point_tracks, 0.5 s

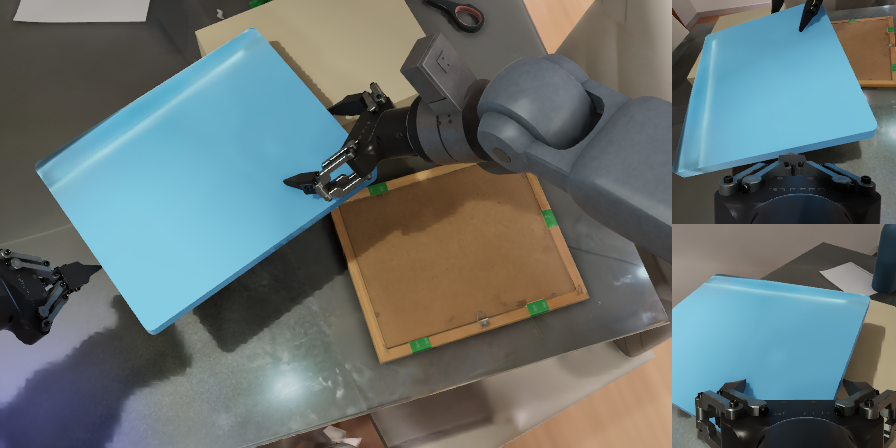R -34 -85 934, -70 4 71, 43 -77 47, 103. L -253 48 884, 47 -20 86, 51 86 -8, 0. Camera 1028, 0 -37 -93
0: (386.0, 134.8, 0.849)
1: (279.9, 189.2, 0.905)
2: (329.3, 107.8, 0.963)
10: (2.0, 301.7, 0.781)
11: (99.6, 277.9, 0.883)
12: (90.4, 261.5, 0.884)

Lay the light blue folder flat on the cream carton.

0: (387.7, 126.7, 0.850)
1: (281.1, 181.9, 0.904)
2: (327.7, 103.7, 0.963)
10: (25.9, 266.9, 0.787)
11: (123.0, 247.6, 0.887)
12: (114.3, 231.0, 0.889)
